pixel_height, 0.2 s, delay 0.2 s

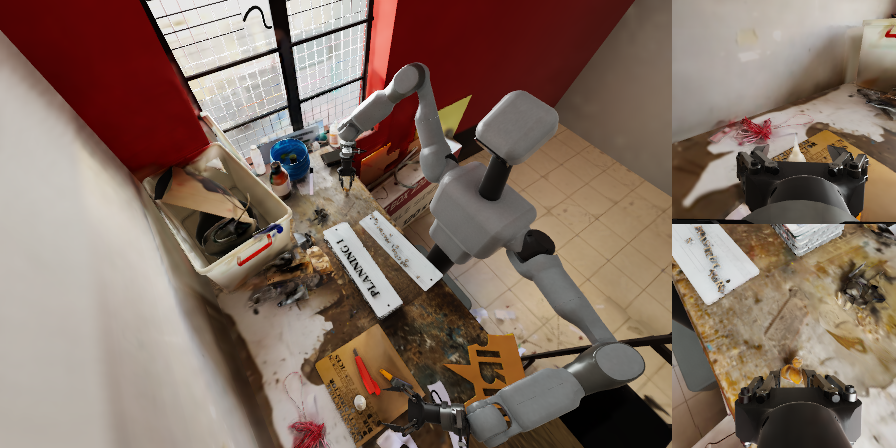R 53 1170 918, 1 93 -37, -100 0 -2, 32. L 145 1044 -26, -90 42 11, 12 0 99, 88. Camera 1193, 0 86 52, 100 0 0

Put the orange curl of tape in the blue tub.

R347186051500500500468 L383406149500500500501
